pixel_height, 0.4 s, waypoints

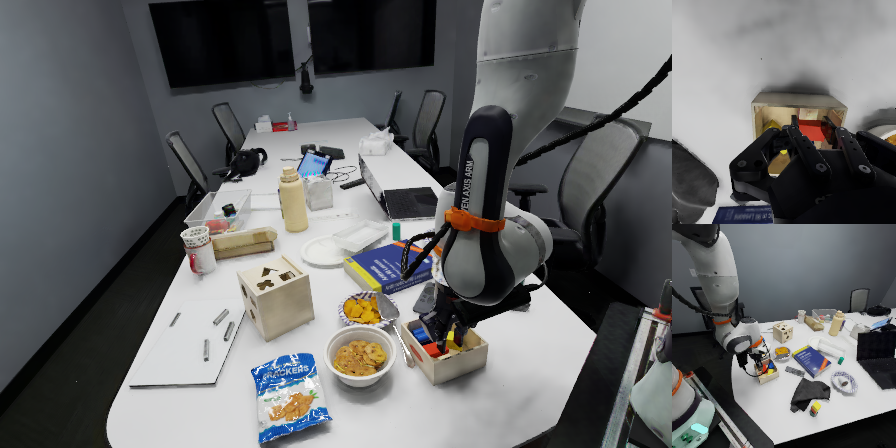R 185 544 552, -2 100 2, -94 -1 -35, 38. Camera 618, -4 42 91, 100 9 0

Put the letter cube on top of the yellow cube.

R446349056499500500499
